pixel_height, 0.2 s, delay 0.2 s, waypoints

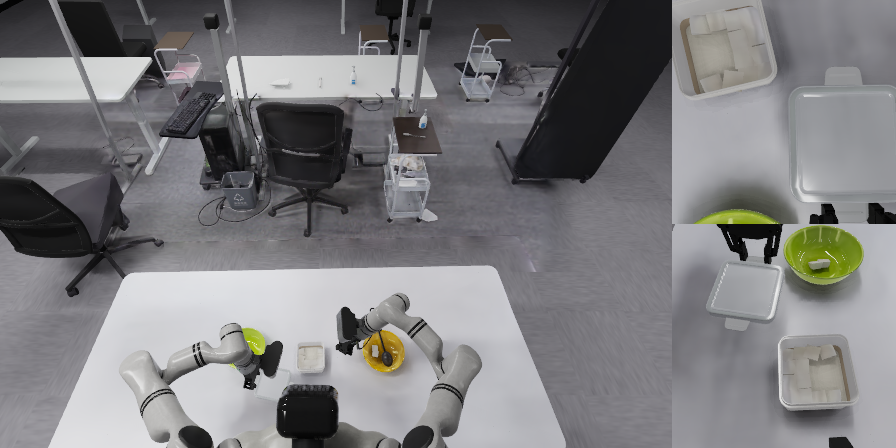R 18 1133 423, -47 88 -3, -5 0 100, 0. L -257 1163 330, 0 100 -1, -17 -1 -99, 32. Camera 1248, 1 76 65, 100 -1 0

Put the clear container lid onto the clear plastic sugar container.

R339347116 L268359126500484493490
